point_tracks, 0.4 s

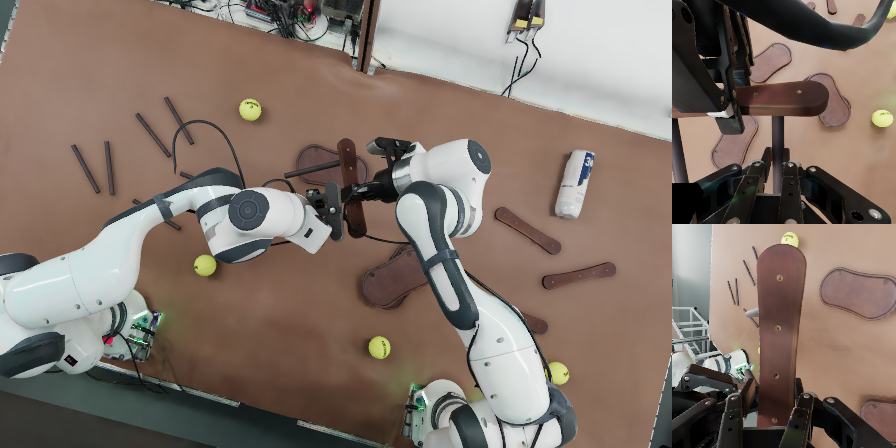R 32 -60 1039, -65 17 74, 74 -5 67, 46. L -21 -10 1049, 36 3 93, 10 99 -7, 14. Camera 1436, 1 -6 -100
0: (386.6, 186.8, 0.950)
1: (339.2, 199.0, 1.017)
2: (359.3, 198.5, 1.061)
10: (305.9, 217.6, 0.937)
11: (327.8, 226.8, 1.048)
12: (326.4, 212.8, 1.050)

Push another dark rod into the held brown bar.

0: (386.5, 176.1, 0.945)
1: (339.8, 189.5, 1.014)
2: (360.4, 189.7, 1.057)
10: (308.9, 220.3, 0.938)
11: (330.9, 226.8, 1.049)
12: (330.2, 218.6, 1.050)
